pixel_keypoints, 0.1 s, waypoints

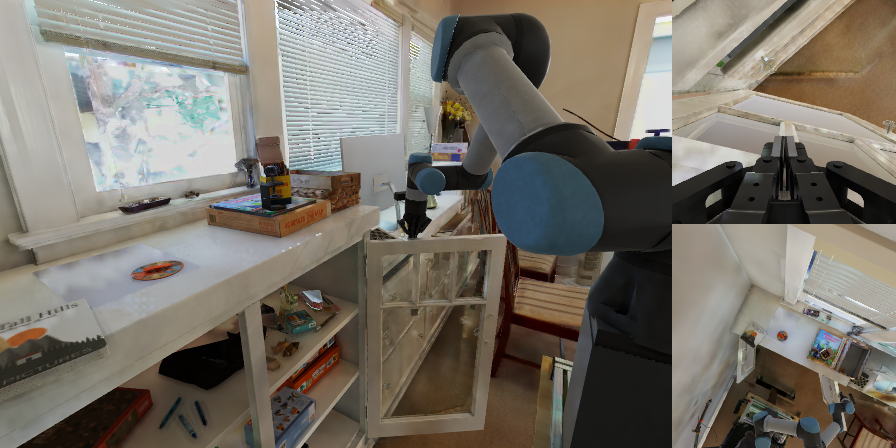R 274 53 1165, 0 92 39, 96 -11 26, 2. Camera 270, -4 -96 -28

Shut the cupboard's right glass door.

R580476478574525483578524481
